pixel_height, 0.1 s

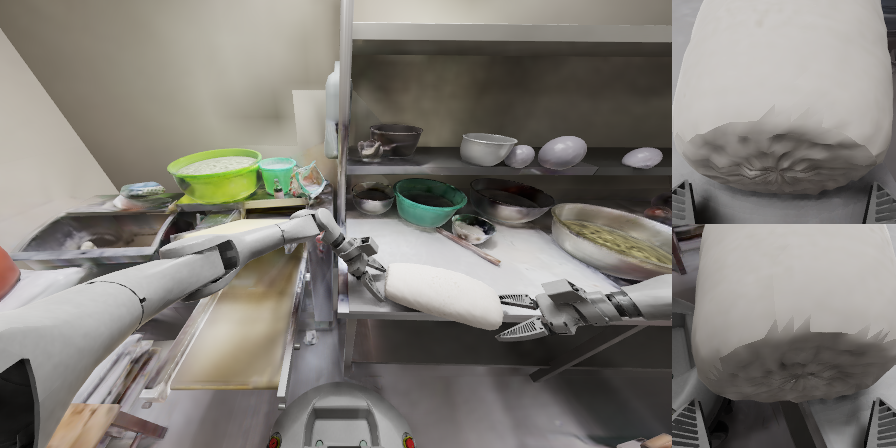R 507 591 320, -63 73 27, 37 -2 93, 120. L 175 591 444, 68 72 -16, -25 2 -97, 119. Base. Camera 615, 0 58 81, 100 -1 0

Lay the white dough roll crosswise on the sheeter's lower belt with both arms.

R492317021 L384284021501500500499 B500500500
